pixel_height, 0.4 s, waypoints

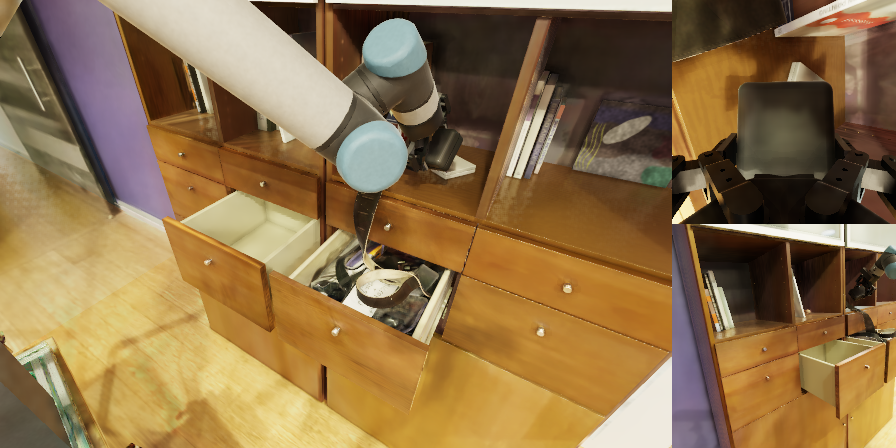R 202 255 641, 45 70 56, 47 -71 52, 76. Camera 708, 1 57 82, 100 -1 0

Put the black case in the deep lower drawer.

R418122522481493483460
